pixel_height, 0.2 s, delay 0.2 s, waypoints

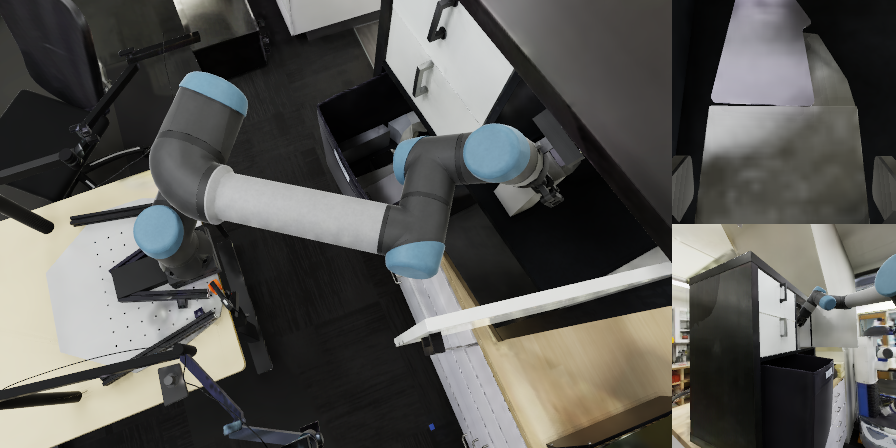R 374 726 360, 58 76 28, 43 0 -90, 85. Camera 1231, -1 94 33, 100 1 0

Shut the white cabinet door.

R534172517500500500501
